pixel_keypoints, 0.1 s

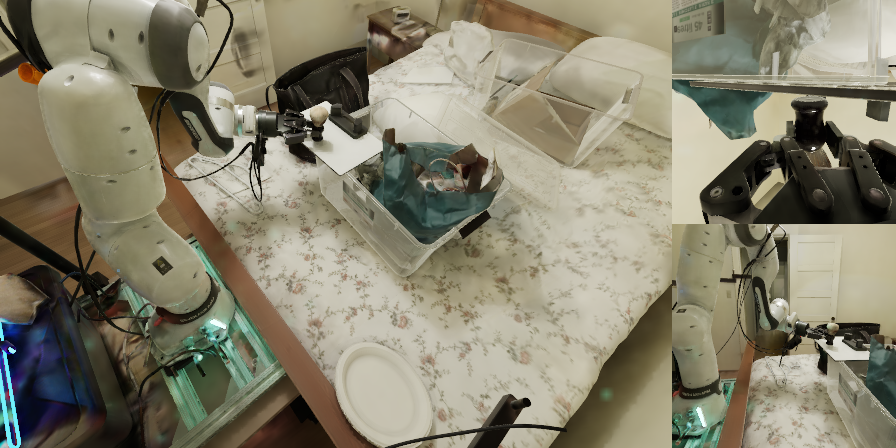R -62 -284 925, 98 4 20, -8 -81 58, 36. Camera 901, 0 -56 -83

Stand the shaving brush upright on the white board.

R440357513481366525480359501
